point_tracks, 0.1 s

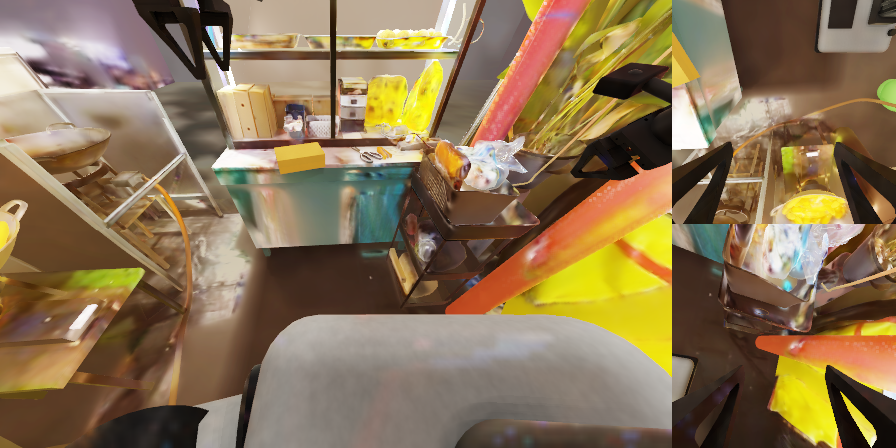R 463 -109 327, 22 16 96, 88 -46 -13, 71. L -210 -266 316, 0 70 71, 0 71 -70, 89. Base. Camera 411, 0 -70 -71
0: (722.8, 110.3, 0.212)
1: (574.7, 174.4, 0.333)
2: (630.2, 148.3, 0.322)
10: (165.5, -60.9, 0.231)
11: (194.2, 70.6, 0.278)
12: (224.9, 62.5, 0.355)
base: (0.000, 0.000, 0.000)

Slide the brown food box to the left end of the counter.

0: (722.6, 110.1, 0.212)
1: (574.4, 174.4, 0.333)
2: (630.6, 148.0, 0.321)
10: (165.4, -61.0, 0.231)
11: (194.3, 70.7, 0.278)
12: (224.9, 62.5, 0.355)
base: (0.009, 0.003, -0.006)
